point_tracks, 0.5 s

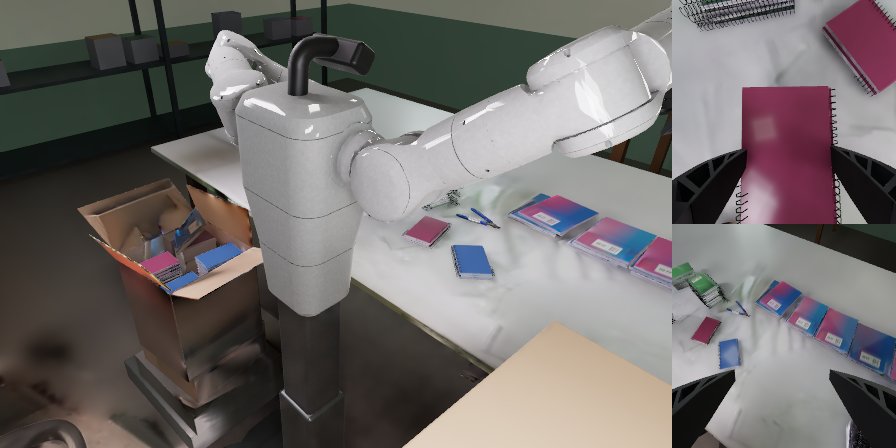R 546 -170 918, 16 40 90, 96 14 -24, 89. L 81 -79 1476, 24 78 58, 34 49 -80, 82. Camera 779, 0 -86 -52
0: (664.3, 88.3, 0.810)
1: (603.7, 127.6, 0.931)
2: (670.0, 133.5, 0.905)
10: (354.6, 162.0, 1.406)
11: (370.5, 204.9, 1.435)
12: (357.0, 189.2, 1.517)

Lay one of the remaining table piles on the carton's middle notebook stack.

0: (664.3, 88.3, 0.810)
1: (603.6, 127.6, 0.932)
2: (670.1, 133.6, 0.906)
10: (354.6, 158.9, 1.403)
11: (368.4, 198.4, 1.448)
12: (360.1, 189.2, 1.497)
